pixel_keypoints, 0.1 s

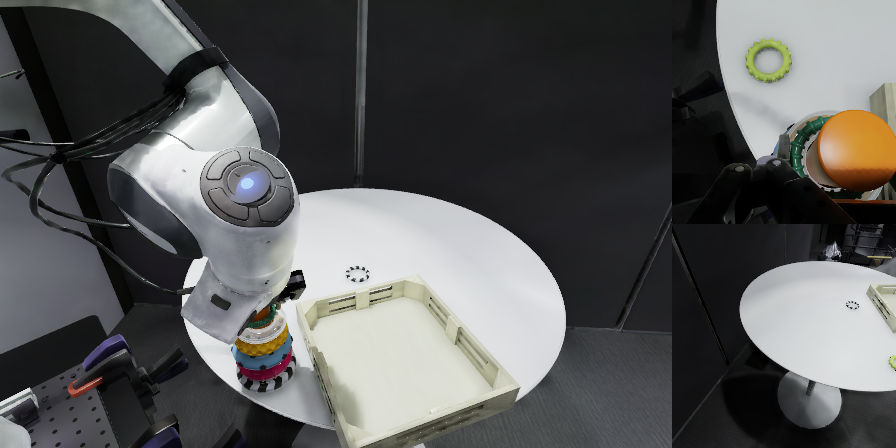R -128 133 560, -18 47 86, 94 -17 29, 64. Camera 536, 0 -87 -49

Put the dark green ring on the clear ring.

R420588502401633507440619496
